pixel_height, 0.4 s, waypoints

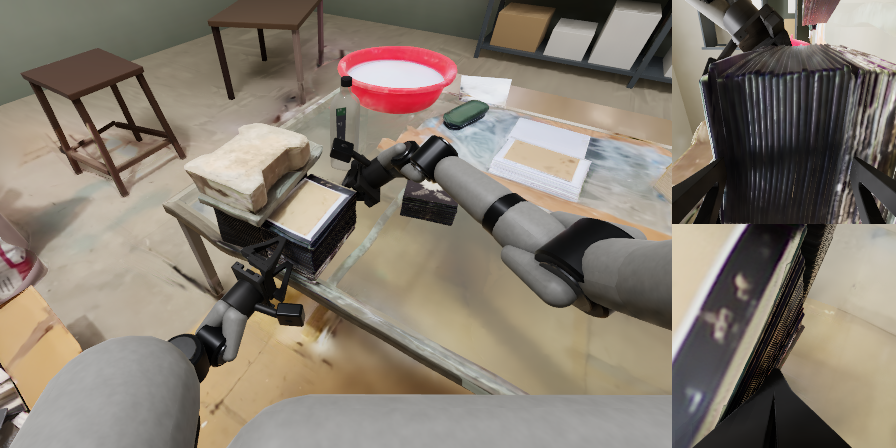R 6 488 562, -71 70 8, 10 -1 99, 0. L -100 487 398, 54 -7 84, 4 100 6, 78. Base. Camera 561, 0 71 70, 100 0 0

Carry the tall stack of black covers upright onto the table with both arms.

R338202066498498500500 L288253071499500500499 B500500502
